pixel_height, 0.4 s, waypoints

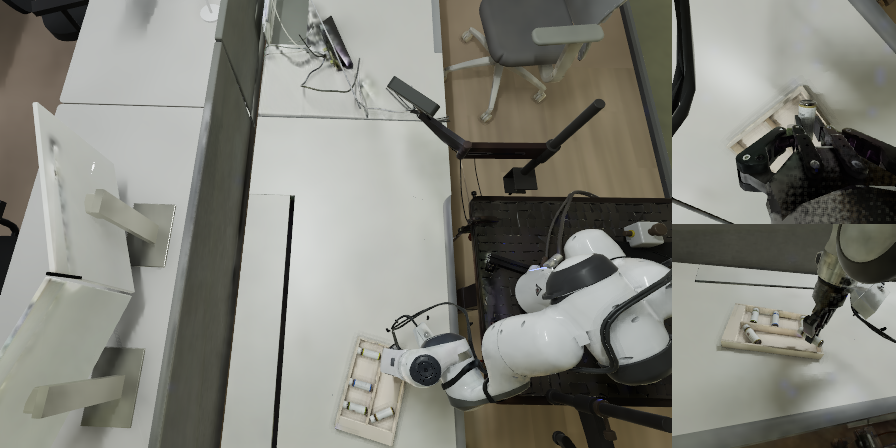R 211 1263 -60, 2 100 0, 57 -1 -82, 23. Camera 1325, 0 95 30, 100 0 0

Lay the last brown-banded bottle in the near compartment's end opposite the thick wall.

R397364057500503503477
